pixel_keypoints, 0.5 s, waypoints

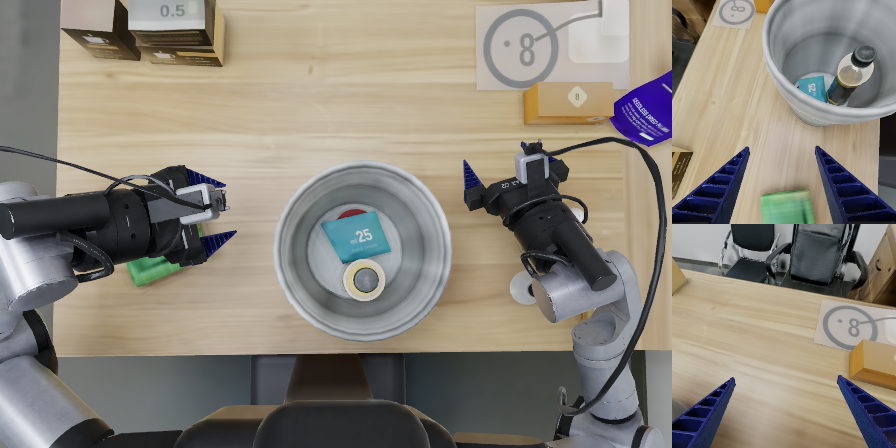R 273 -118 918, -26 -75 61, 95 -30 4, 103. L -159 -21 771, 61 -15 78, 22 97 1, 67. Camera 1111, 2 -5 -100

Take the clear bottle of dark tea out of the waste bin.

L419509488463578494482497500
